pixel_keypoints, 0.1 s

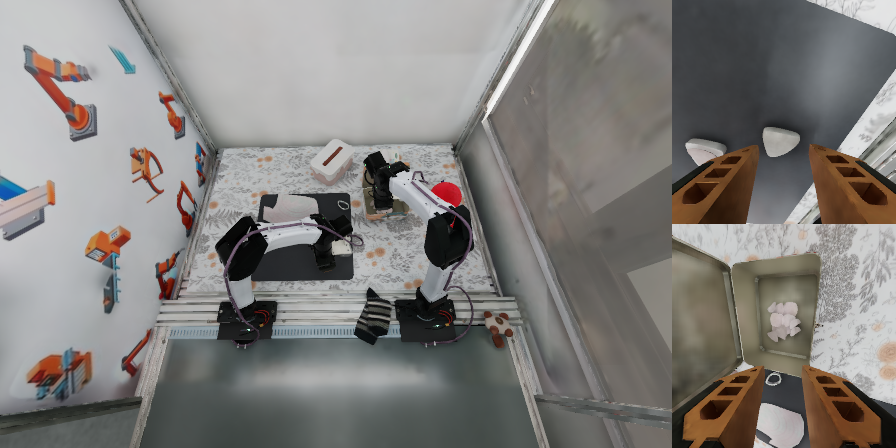R 169 -90 981, 11 17 98, 10 98 -19, 34. L -44 134 981, -1 49 87, 28 84 -47, 48. Camera 954, -2 -48 -88

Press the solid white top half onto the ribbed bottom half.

R547449500544455499546472501 L487532501493567499486539504
